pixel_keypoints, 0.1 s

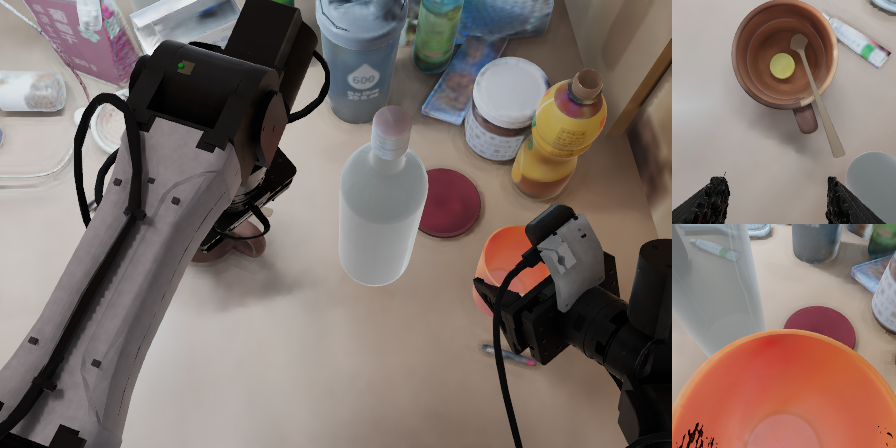R 171 43 755, -53 -40 75, 79 -55 26, 69. L -104 -17 699, -19 21 96, 73 -62 28, 49. Camera 828, 0 -39 -92

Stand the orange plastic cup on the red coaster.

R764585533642537529697470524 L393417500417436501354509499
